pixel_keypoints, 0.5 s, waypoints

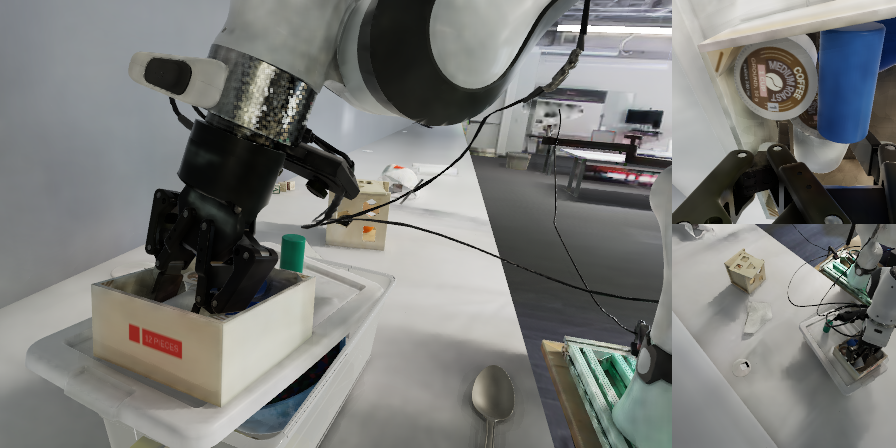R -136 80 363, -37 91 16, 74 40 -54, 50. Camera 341, 7 -95 -29

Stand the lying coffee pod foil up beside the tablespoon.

R391430488336615457352636524
